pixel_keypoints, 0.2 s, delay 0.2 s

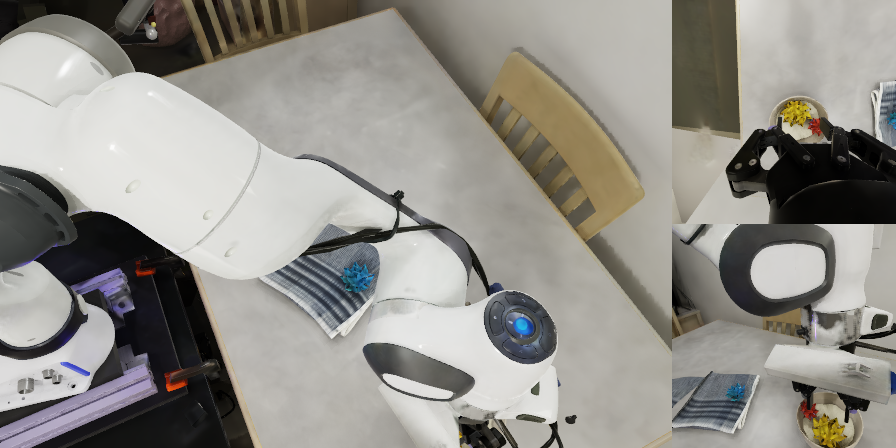R 164 280 752, -1 55 84, -52 -72 46, 68. Camera 931, 0 -52 -85

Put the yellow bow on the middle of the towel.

R635754507637826509597744508
